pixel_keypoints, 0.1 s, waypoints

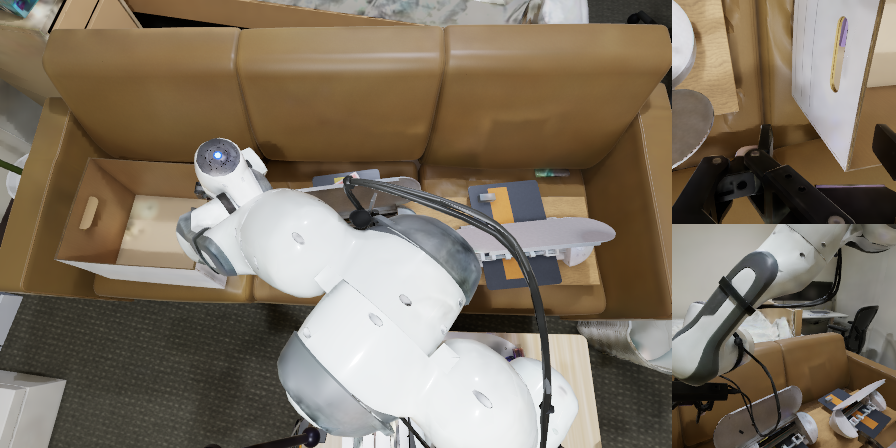R -268 -57 925, -23 15 96, -97 -13 -21, 76. Camera 1242, -4 -26 -96

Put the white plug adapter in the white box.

R432444484448466486409460485
